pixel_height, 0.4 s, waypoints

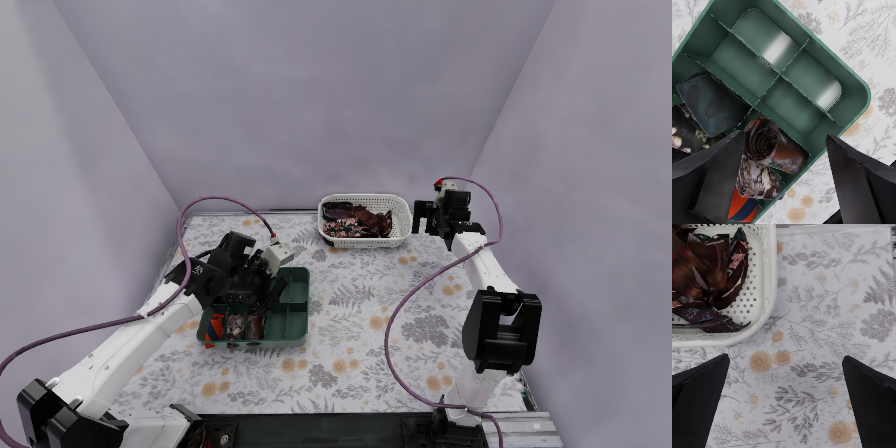R 306 664 592, 2 58 81, 100 2 -4, 92. L -169 651 345, 44 80 40, 66 1 -75, 66. Camera 854, 0 74 67, 100 0 0

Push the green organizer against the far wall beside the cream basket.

R431223205502501498500 L256309198501465500514
